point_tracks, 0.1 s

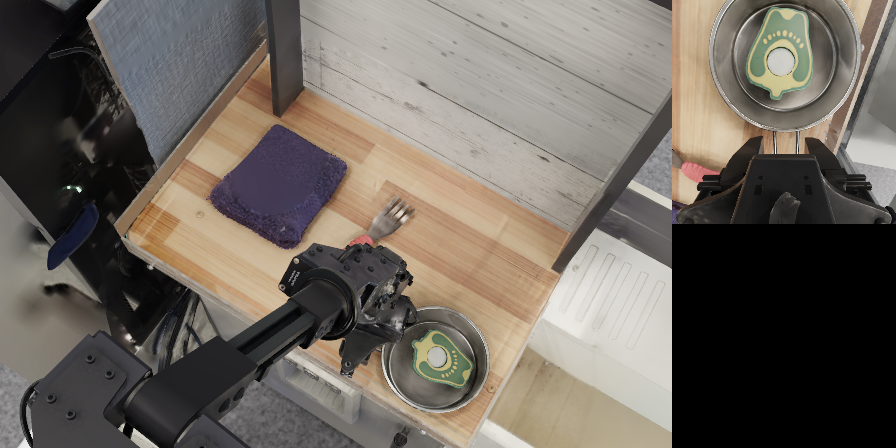R 25 98 763, 0 38 92, -34 87 -36, 37. Camera 771, 0 -39 -92
0: (367.6, 290.8, 0.652)
1: (373.3, 303.3, 0.774)
2: (352.7, 361.2, 0.753)

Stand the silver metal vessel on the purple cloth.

0: (367.6, 290.9, 0.653)
1: (372.8, 304.8, 0.774)
2: (353.2, 360.0, 0.754)
